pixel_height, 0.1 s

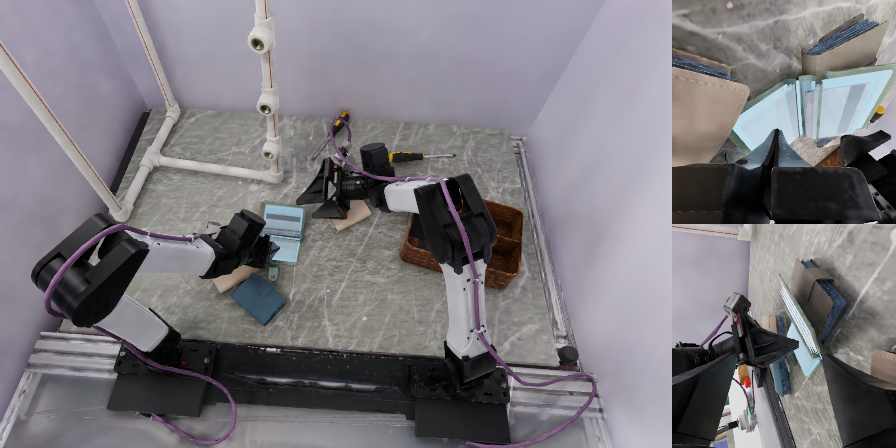R -47 820 551, -93 34 14, 36 91 19, 88. L -136 889 473, 16 79 59, 22 -61 76, 0. Camera 910, 2 85 52, 100 -2 0

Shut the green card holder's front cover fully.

R307211079511494504501 L273248019499500500500
